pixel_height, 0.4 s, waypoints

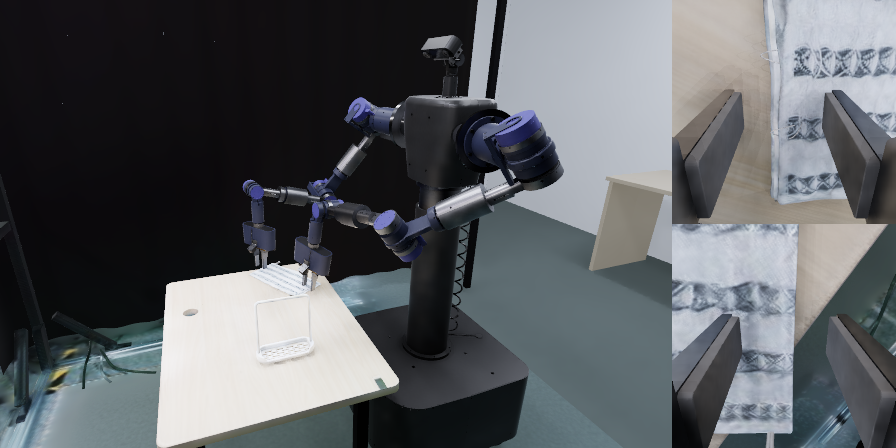R -312 735 1526, -1 100 -1, -80 0 60, 37. L -102 737 1352, -13 99 10, -74 -17 65, 36. Camera 763, 0 34 94, 100 0 0

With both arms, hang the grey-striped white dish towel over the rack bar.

R261265023500500500499 L309286023500500500501
